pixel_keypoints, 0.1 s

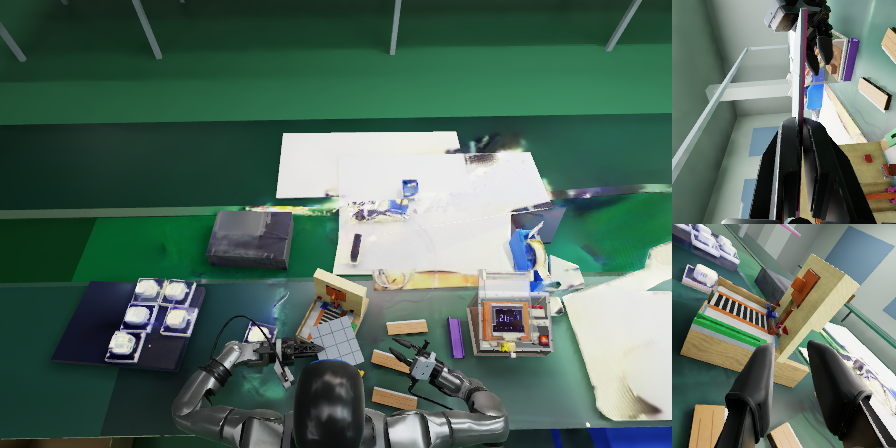R 152 317 1026, -85 -43 31, 44 -90 -3, 22. L -40 309 961, 99 -4 10, -7 52 85, 3. Camera 1178, -1 -57 -82

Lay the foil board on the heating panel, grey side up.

R604721499558694504567669513 L435692500484689497484686503
